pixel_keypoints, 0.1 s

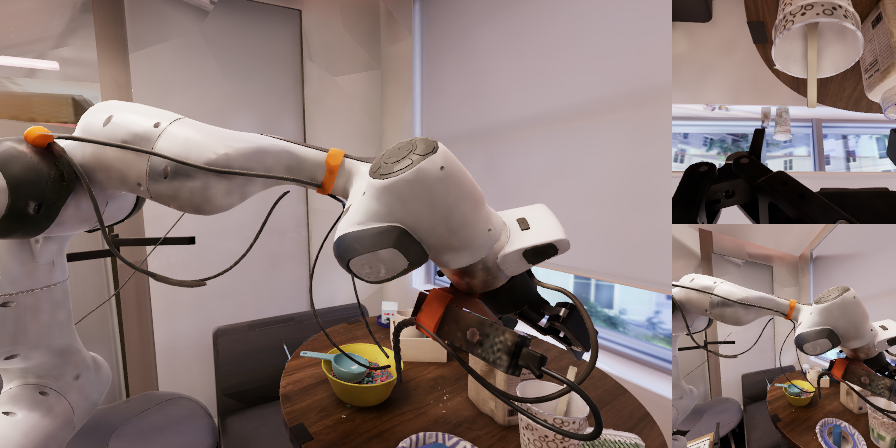R 287 159 451, 65 66 37, -43 -8 90, 87. Camera 437, -2 -100 -10

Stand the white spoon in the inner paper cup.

R668593503752696499671647507
